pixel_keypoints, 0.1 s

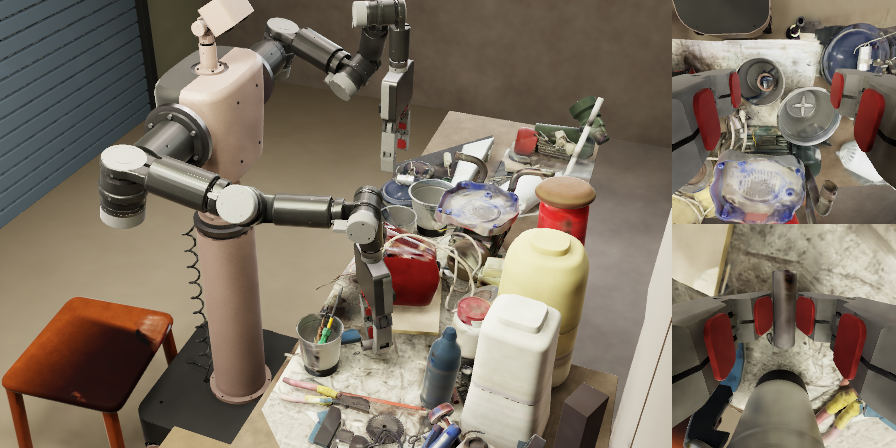R 98 283 1844, 8 80 59, 25 56 -79, 24. L 162 -182 2139, 2 79 61, 40 -56 72, 100. Camera 1310, 0 -83 -56

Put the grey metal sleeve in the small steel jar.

R540618496540667495544682498 L560343500566385499552416501
